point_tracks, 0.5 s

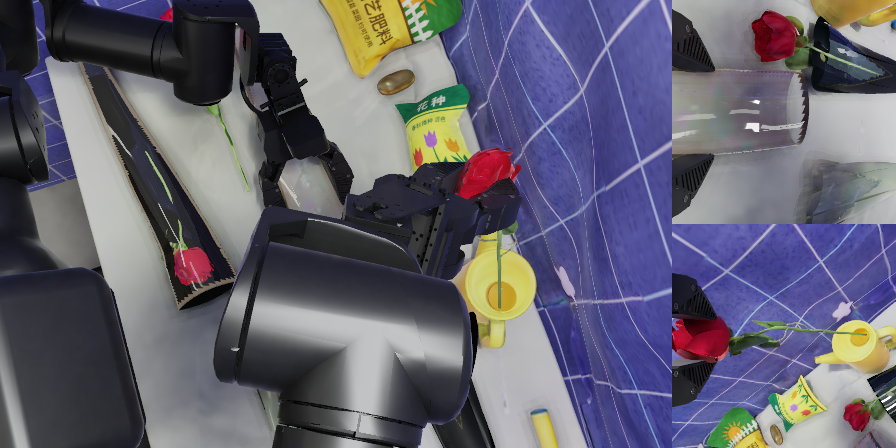R 135 -37 688, 50 -27 82, -84 -36 40, 35. L -31 -23 1103, 24 72 66, -93 36 -6, 77. Camera 1106, 0 -19 -98
0: (429.0, 218.6, 0.589)
1: (507.5, 194.9, 0.677)
2: (453.2, 175.3, 0.699)
10: (293.2, 146.1, 1.024)
11: (285.1, 220.7, 1.100)
12: (345.5, 197.2, 1.105)

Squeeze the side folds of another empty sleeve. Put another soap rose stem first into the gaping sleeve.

0: (466.6, 219.5, 0.541)
1: (516.3, 232.6, 0.646)
2: (479.3, 199.0, 0.658)
10: (291.4, 145.4, 1.026)
11: (285.5, 218.7, 1.102)
12: (340.0, 197.1, 1.109)
